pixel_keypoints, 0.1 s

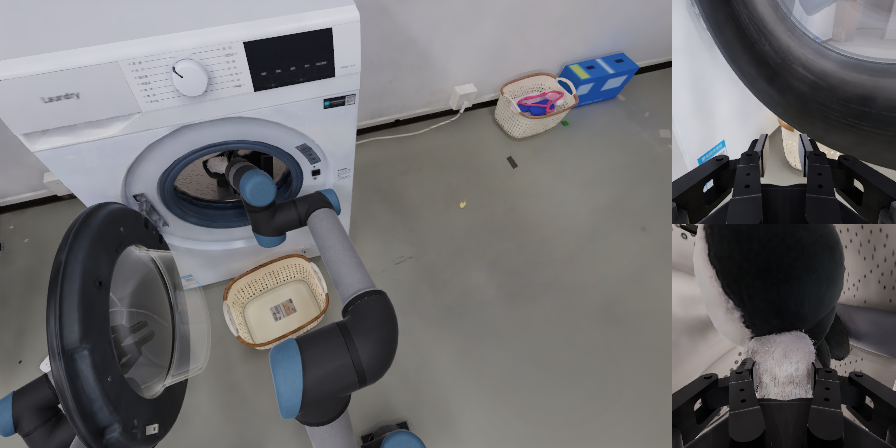R -306 -172 1046, -47 -33 82, -4 93 36, 41. L -486 273 919, 69 -44 58, 70 61 -37, 28. Camera 1196, 0 -51 -86

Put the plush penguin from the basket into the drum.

R405424500395406508395417494 L258708500313669501305653498
